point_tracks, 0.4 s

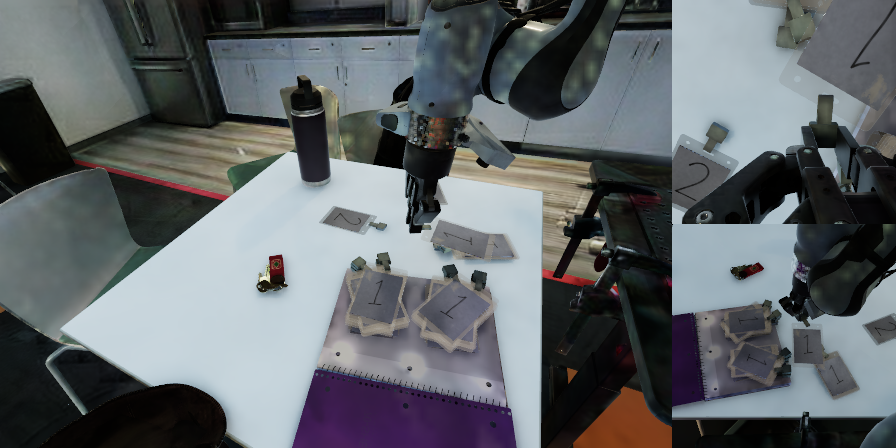R 144 -2 598, 0 75 66, 4 66 -75, 20. Camera 467, -7 -79 -61
0: (426.2, 165.7, 0.519)
1: (412.2, 215.7, 0.613)
2: (417.0, 230.2, 0.583)

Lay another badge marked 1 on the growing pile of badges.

0: (464.0, 177.4, 0.559)
1: (443.9, 228.5, 0.640)
2: (450.7, 234.5, 0.626)
